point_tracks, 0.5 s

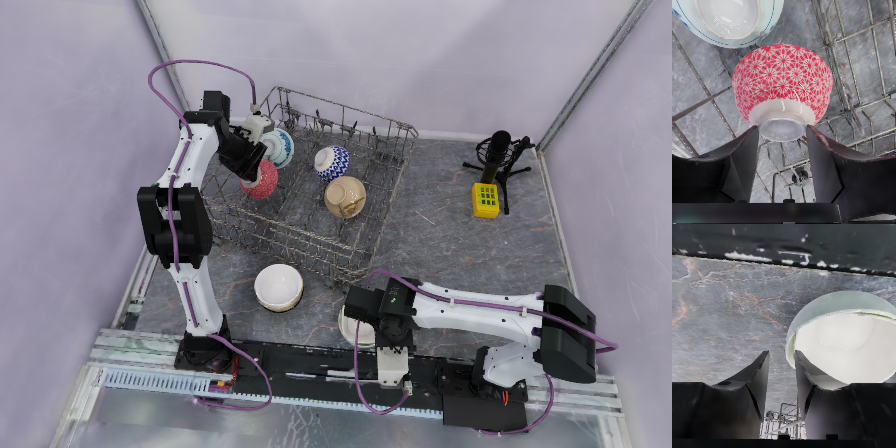R 125 229 866, 8 52 85, -100 2 8, 27. L -233 -141 1008, 33 14 93, 72 59 -35, 48. Camera 940, 1 -51 -86
0: (393.5, 306.8, 0.764)
1: (401.3, 324.1, 0.864)
2: (380.5, 324.1, 0.868)
10: (220.3, 157.3, 0.896)
11: (256.5, 178.1, 0.996)
12: (240.1, 164.2, 1.019)

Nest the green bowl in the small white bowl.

0: (372.6, 295.4, 0.748)
1: (378.2, 315.7, 0.848)
2: (362.8, 313.5, 0.853)
10: (220.3, 157.3, 0.896)
11: (251.1, 173.6, 1.003)
12: (245.3, 168.7, 1.012)
